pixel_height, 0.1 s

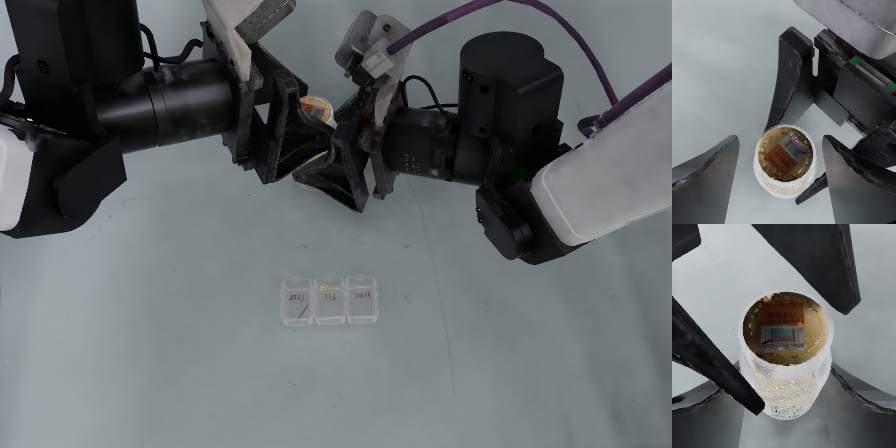R -34 422 312, -93 18 33, 34 0 94, 50. L -31 367 317, 85 28 45, 47 -1 -88, 61. Camera 459, -2 88 48, 100 3 0

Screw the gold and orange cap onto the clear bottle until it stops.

R314148038501501500458 L314104099501500499501
